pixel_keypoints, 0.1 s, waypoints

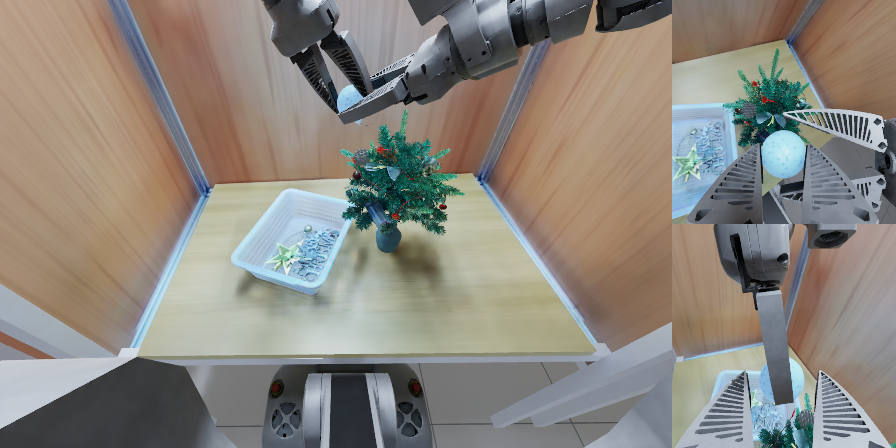R 39 -218 477, -69 4 72, 44 -77 46, 88. L 28 -220 481, 53 53 66, 78 0 -63, 58. Base. Head 0 45. Camera 679, -1 -71 -71

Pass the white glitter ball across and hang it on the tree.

R584269501514333520530300483 L476215500532307506501324493 B500500500 E500498
